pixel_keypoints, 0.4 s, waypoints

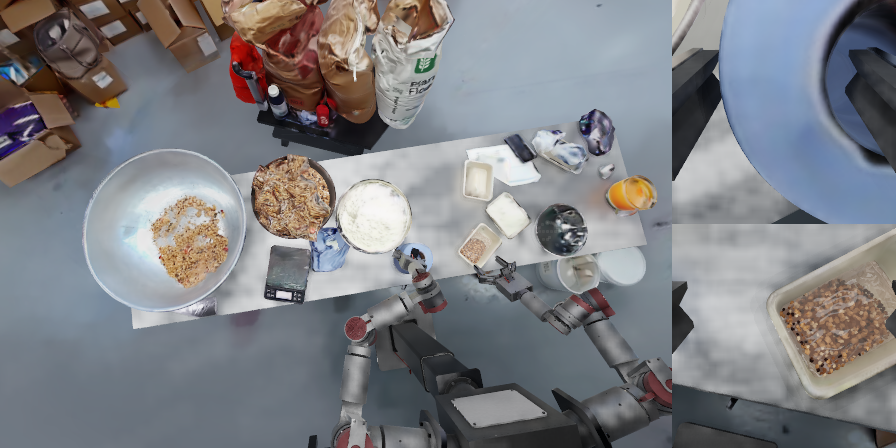R 582 148 1250, -22 -43 88, 93 -36 5, 79. L 289 127 1312, 8 -12 99, 94 33 -4, 54. Camera 1463, 0 -12 -99

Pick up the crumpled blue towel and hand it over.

R669583500636564500660549500 L575563438581557444560547444
